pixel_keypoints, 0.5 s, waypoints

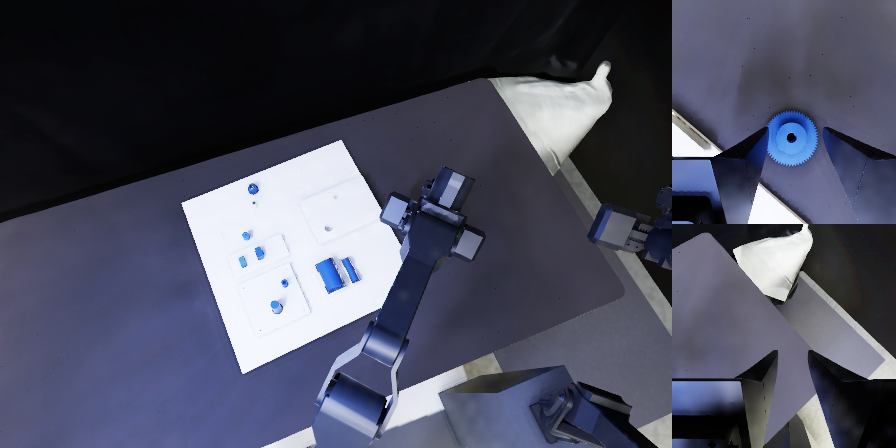R 487 14 656, 19 -19 96, 94 31 -13, 28. L 191 0 815, 24 -8 97, 89 43 -18, 50. Camera 799, 0 -39 -92

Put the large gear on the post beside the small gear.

R844541500785507500812519500 L591514527608517524575494524
